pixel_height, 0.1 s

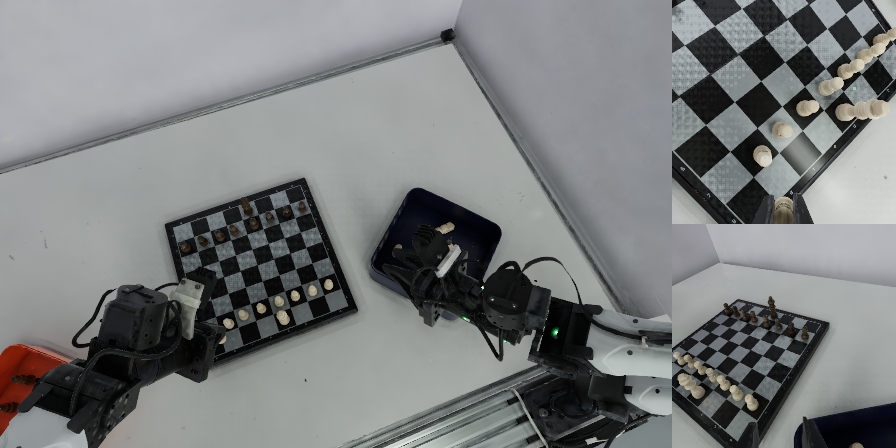R 90 618 194, -78 32 54, 60 13 79, 26. L -189 685 103, 37 85 38, 91 -24 -34, 10. Camera 771, 0 92 39, 100 0 0

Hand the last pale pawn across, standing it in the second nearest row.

R401266141498493493501 L205321076522492513490
